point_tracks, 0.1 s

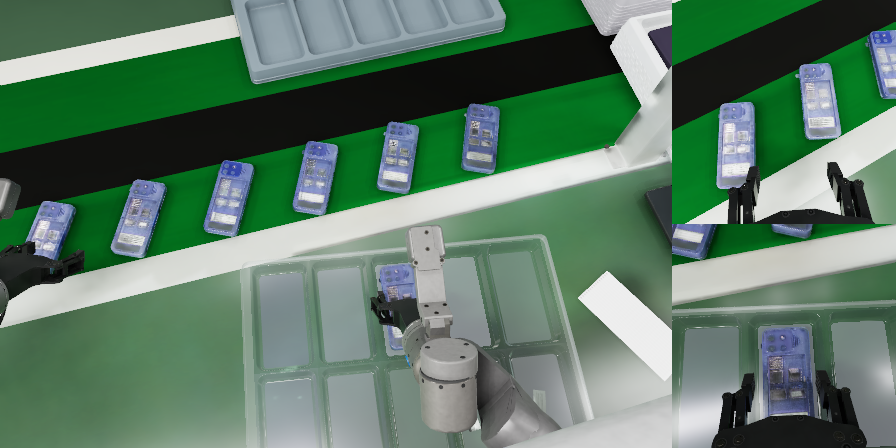R 98 104 868, -7 -24 97, 99 -9 5, 59. L -387 40 828, 11 -27 95, 98 16 -7, 65. Camera 886, 0 -41 -91
0: (421.6, 330.5, 0.752)
1: (377.0, 298.9, 0.866)
2: (431.3, 293.8, 0.870)
10: (-3.5, 285.7, 0.713)
11: (82.9, 258.1, 0.825)
12: (24.0, 248.1, 0.831)

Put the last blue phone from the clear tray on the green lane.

0: (422.6, 333.0, 0.759)
1: (378.9, 301.5, 0.874)
2: (432.1, 296.5, 0.877)
10: (-3.5, 285.7, 0.713)
11: (83.2, 258.1, 0.825)
12: (23.7, 248.0, 0.831)
